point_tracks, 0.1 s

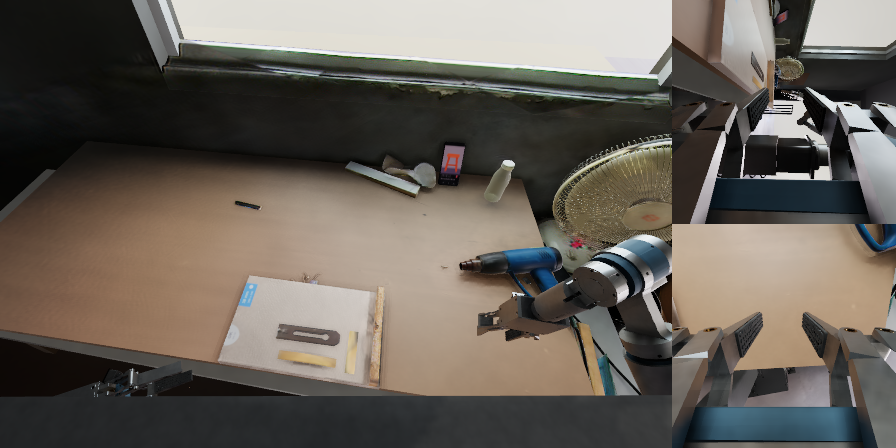R 360 248 728, 5 48 88, 98 15 -14, 54. L -317 305 655, 94 -26 21, -1 -66 -75, 47. Base. Camera 1020, -1 -64 -77
0: (517.9, 321.8, 0.623)
1: (477.4, 329.6, 0.733)
2: (511.4, 336.1, 0.723)
10: (117.4, 394.8, 0.630)
11: (174.5, 367.7, 0.630)
12: (187.0, 377.7, 0.680)
base: (0.000, 0.000, 0.000)

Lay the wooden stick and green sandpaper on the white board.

0: (545.5, 322.5, 0.623)
1: (499.3, 328.0, 0.736)
2: (536.5, 335.3, 0.724)
10: (117.5, 394.7, 0.630)
11: (174.6, 367.5, 0.630)
12: (187.2, 377.7, 0.681)
